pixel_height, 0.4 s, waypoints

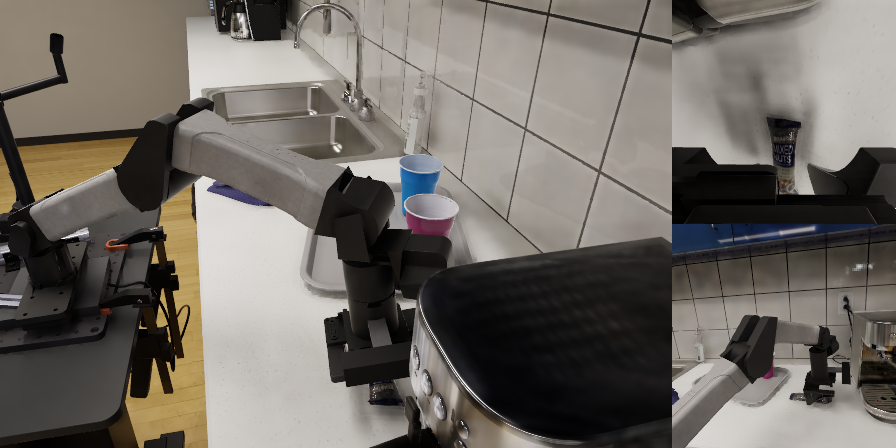R 55 503 504, 13 99 -4, -99 13 -9, 73. Camera 524, 0 50 86, 100 0 0

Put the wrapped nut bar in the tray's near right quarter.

R376358017500500500501
